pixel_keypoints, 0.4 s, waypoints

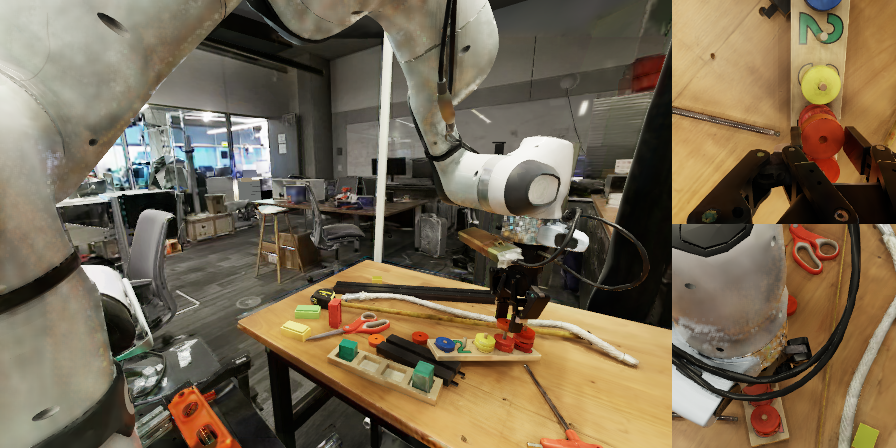R 339 191 578, -7 97 23, -7 -24 97, 35. Camera 398, -3 -98 -21

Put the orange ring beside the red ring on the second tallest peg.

R684561504675649539668641479
